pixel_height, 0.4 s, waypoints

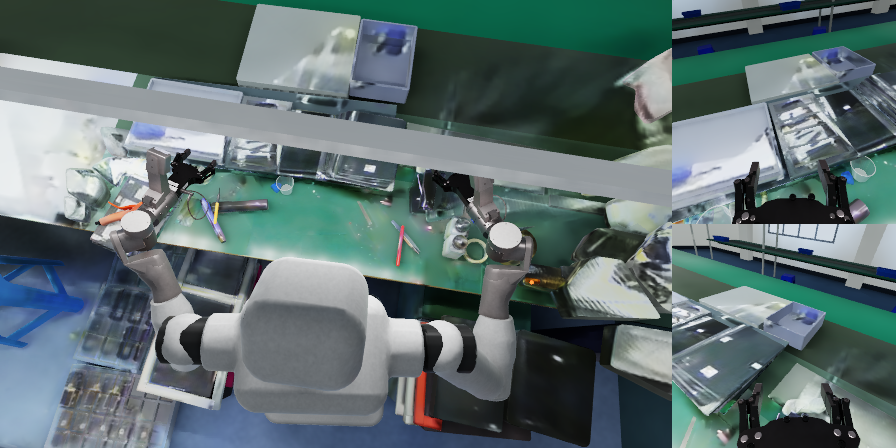R 299 885 453, -33 28 90, 92 -11 38, 70. L -363 894 476, 35 34 87, 92 7 -39, 70. Camera 1139, 0 95 31, 100 0 0

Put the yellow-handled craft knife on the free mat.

R438171230499472477492 L202164227493520518499
